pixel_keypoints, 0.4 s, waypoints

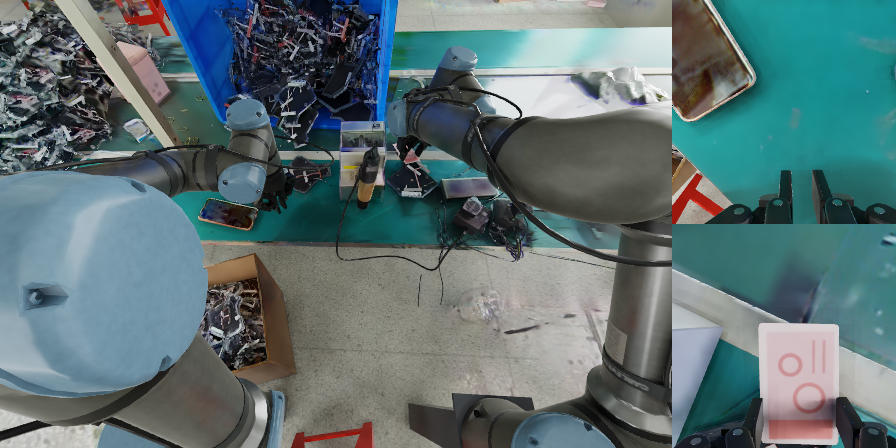R 232 -216 923, -14 48 87, 92 -27 30, 54. L -155 -48 820, 4 50 87, 68 -65 34, 17. Camera 738, -4 -50 -87

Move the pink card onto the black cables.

R600340467572389465588386467 L435434500451467502439482498
